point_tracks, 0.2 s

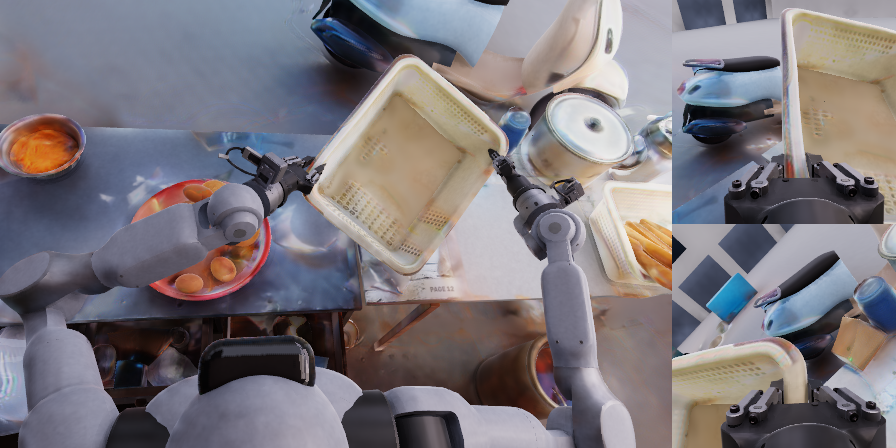R 388 -172 1037, -15 -65 75, 63 52 57, 24. L -37 -141 958, 48 -41 78, 78 61 -16, 24. Camera 1096, 16 -48 -86
0: (515.6, 182.3, 0.947)
1: (489.1, 149.0, 1.024)
2: (496.6, 159.9, 1.050)
10: (290.2, 179.3, 0.864)
11: (327.2, 167.9, 0.954)
12: (312.3, 156.6, 0.961)

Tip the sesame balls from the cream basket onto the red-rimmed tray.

0: (523.5, 185.0, 0.954)
1: (498.2, 157.7, 1.044)
2: (501.7, 162.8, 1.054)
10: (299.9, 180.0, 0.874)
11: (332.4, 168.3, 0.967)
12: (325.7, 163.4, 0.972)
